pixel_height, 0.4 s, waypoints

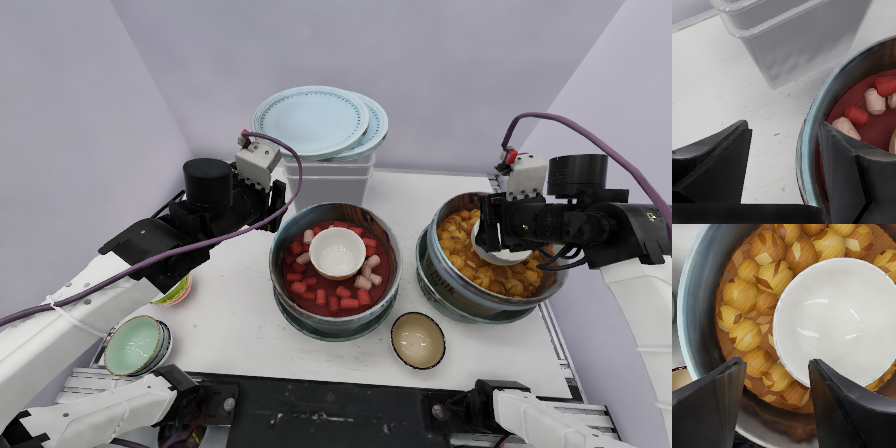R 311 437 286, -4 77 64, 99 -6 13, 45. L -125 419 358, 37 39 84, 90 8 -43, 48. Camera 711, 1 81 58, 100 -1 0

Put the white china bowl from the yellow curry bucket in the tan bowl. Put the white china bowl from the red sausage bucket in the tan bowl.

R495235282499496497499 L317238294471533526495
